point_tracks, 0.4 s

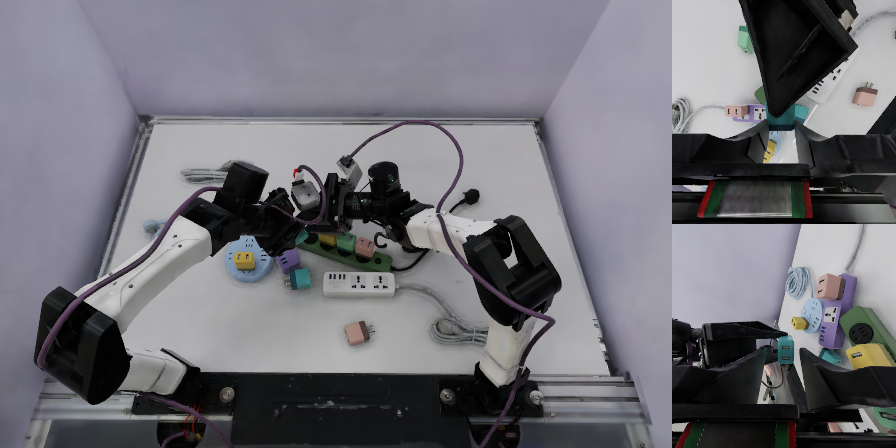R -62 -5 910, -95 -2 30, 29 29 91, 52. L -99 23 905, 57 6 82, 51 76 -41, 41. Camera 934, -1 -52 -85
0: (362.0, 222.5, 0.873)
1: (299.8, 216.2, 0.877)
2: (311.8, 226.4, 0.942)
10: (245.3, 232.7, 0.807)
11: (295.3, 246.7, 0.893)
12: (281.7, 223.9, 0.918)

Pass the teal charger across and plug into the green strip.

0: (356.4, 228.3, 0.879)
1: (294.9, 221.3, 0.885)
2: (307.3, 231.2, 0.949)
10: (245.3, 232.7, 0.807)
11: (290.6, 238.9, 0.901)
12: (286.1, 231.4, 0.910)
